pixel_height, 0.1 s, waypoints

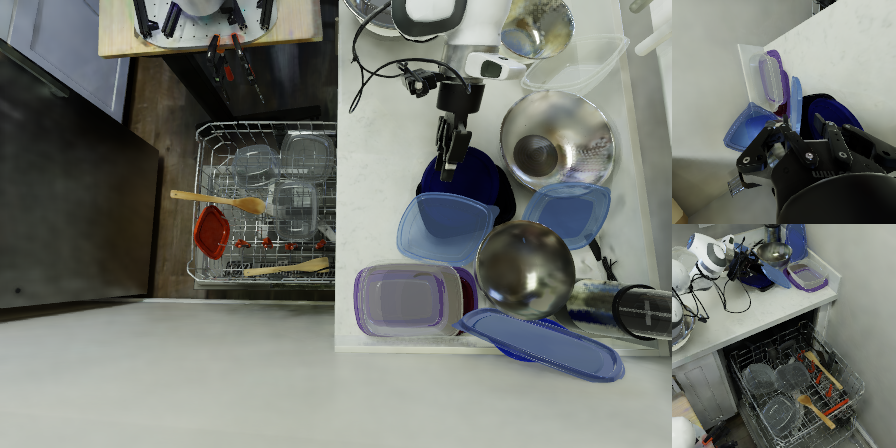R 216 602 201, -4 62 -78, 8 78 62, 49. Camera 752, 0 99 15, 100 0 0

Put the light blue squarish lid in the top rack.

R451173142499496498501
